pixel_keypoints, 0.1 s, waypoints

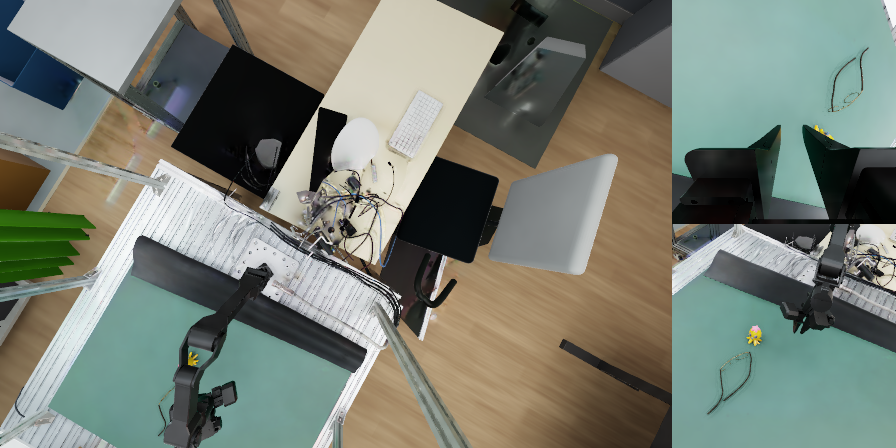R -440 594 804, -29 28 92, -92 19 -34, 25. Camera 969, 0 -4 -100

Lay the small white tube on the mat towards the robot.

R379765502392741500382748504
